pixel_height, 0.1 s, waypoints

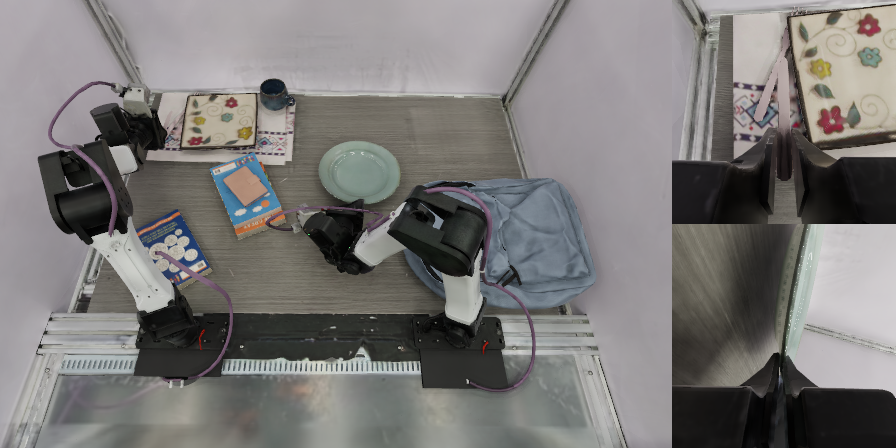R 72 812 498, 10 33 94, 2 -94 33, 5. L -457 774 697, 5 40 92, 100 0 -6, 12. Camera 863, 2 88 47, 100 -2 0

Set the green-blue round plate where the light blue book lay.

R360209028493500500512 L171132112500500501488
